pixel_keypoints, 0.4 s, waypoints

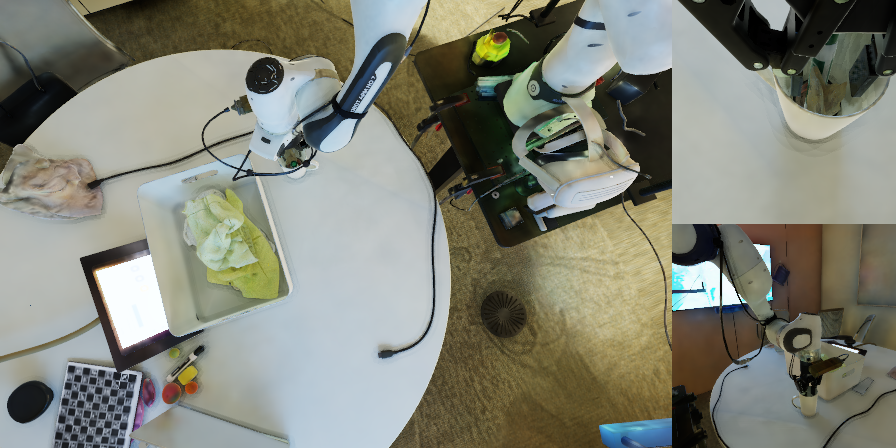R -122 -191 904, 0 18 98, -95 31 -6, 41. Camera 949, 0 -19 -98

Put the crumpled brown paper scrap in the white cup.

R445343406466372419440384419
